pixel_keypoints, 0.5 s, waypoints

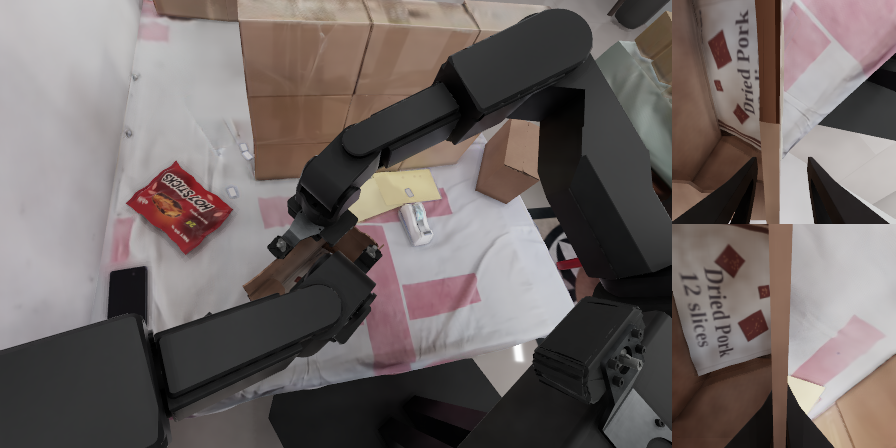R -36 17 547, -17 43 89, -72 -67 18, 2. L -22 145 487, -16 44 88, 74 65 -19, 38. Base. Camera 711, 17 -42 -89

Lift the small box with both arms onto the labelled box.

R493465499486517501480508499 L510600355509654381478609389 B500500500
